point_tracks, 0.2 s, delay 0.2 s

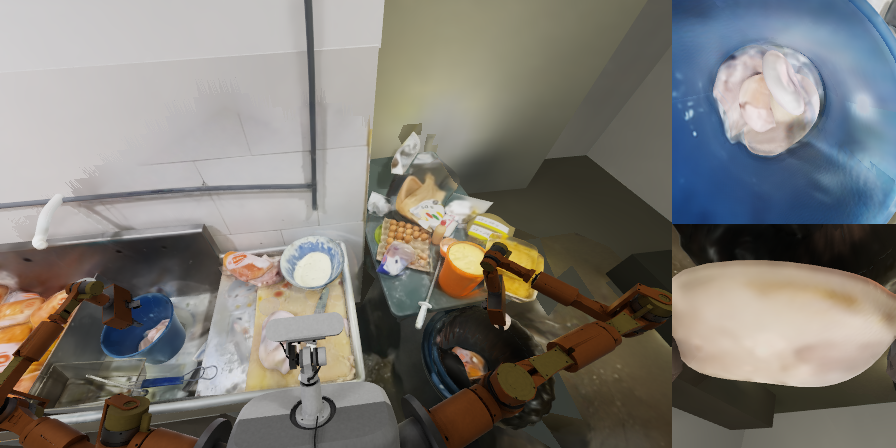R 612 345 995, 44 76 48, 40 -64 65, 72. L -821 379 1117, 16 58 80, 49 65 -58, 84. Camera 1151, -3 -66 -75
0: (496.3, 296.8, 0.938)
1: (501.3, 328.3, 0.965)
2: (501.4, 306.8, 1.025)
10: (115.0, 305.4, 1.022)
11: (139.4, 326.1, 1.088)
12: (137.7, 304.9, 1.147)

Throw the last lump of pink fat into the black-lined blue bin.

0: (497.9, 297.9, 0.935)
1: (502.7, 329.4, 0.963)
2: (503.1, 308.7, 1.020)
